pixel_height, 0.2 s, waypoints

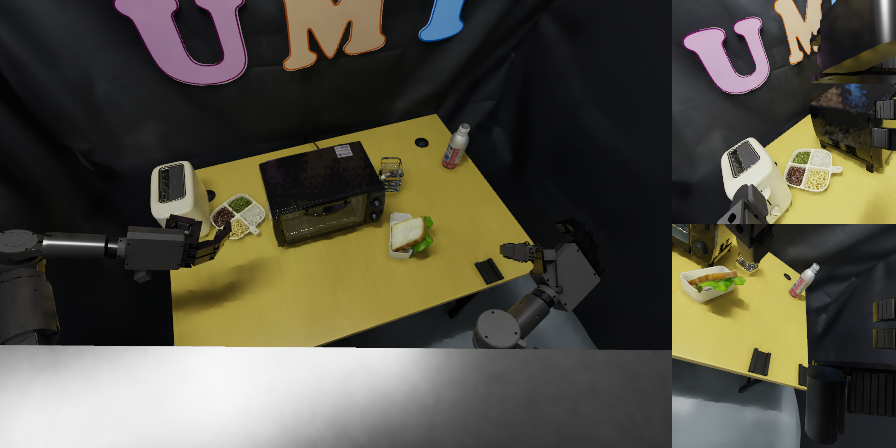R 458 663 349, -17 70 70, -98 -8 -16, 124, tips -60 -29 152, -103 -170 146, -79 -190 142, -6 -90 64. L -379 664 405, -32 44 84, 94 7 33, 128, tips -61 48 146, -95 191 126, -74 219 119, -11 105 32. Base. Camera 970, 0 85 53, 100 0 0

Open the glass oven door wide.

R533248308500500500500 L181229306t500499500i500500500 B508503511
